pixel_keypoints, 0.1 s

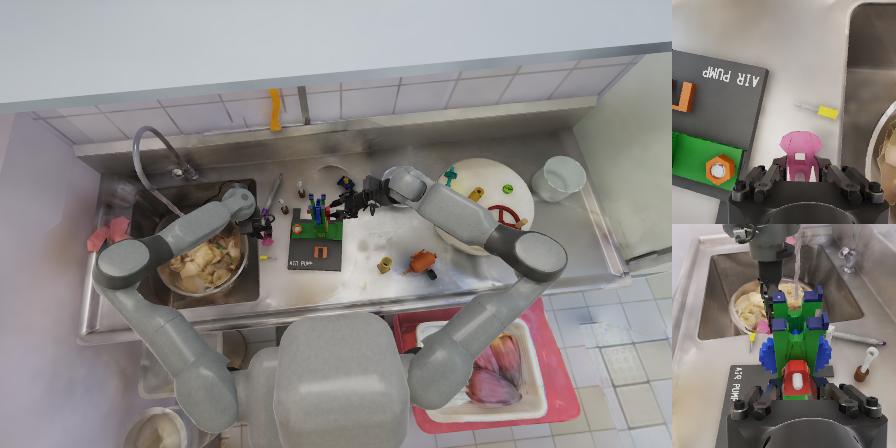R -20 -41 1132, -70 22 68, 4 -94 34, 32. L -255 49 1267, 13 40 91, -98 21 5, 30. Camera 1285, -2 -34 -94

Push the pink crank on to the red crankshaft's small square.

R521467500494485505494477495 L418489489432514485437510486
